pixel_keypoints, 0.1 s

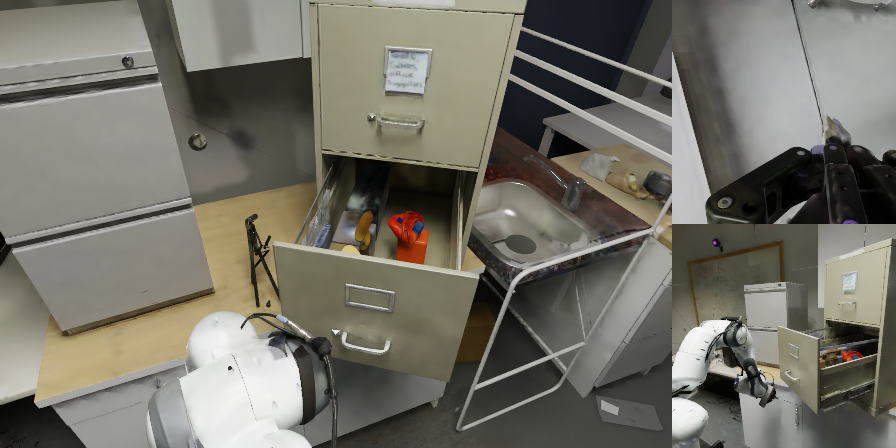R -257 411 1144, 3 -1 100, -5 100 1, 0. Camera 929, -1 -78 -63

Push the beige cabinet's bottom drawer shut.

R388782408404740417404752418
